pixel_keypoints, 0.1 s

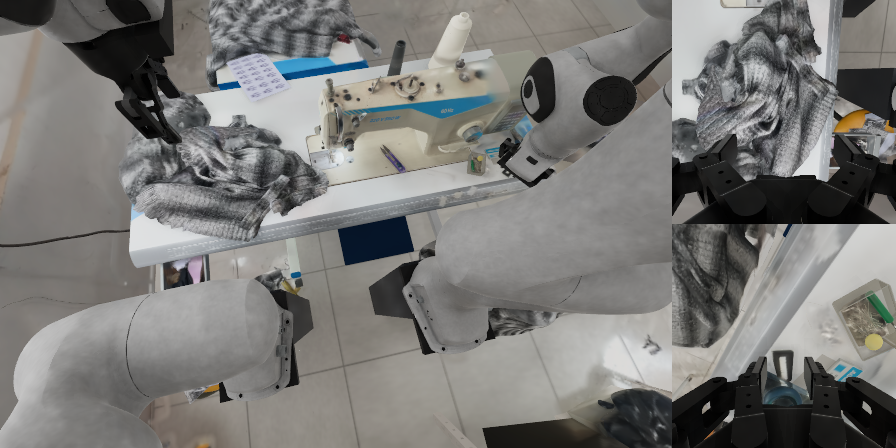R 484 -154 703, 22 10 97, -69 -68 23, 34. L -265 -176 418, 0 29 96, 21 94 -29, 85. Camera 660, 0 -32 -95

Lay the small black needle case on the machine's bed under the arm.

R697395518684429514665407516
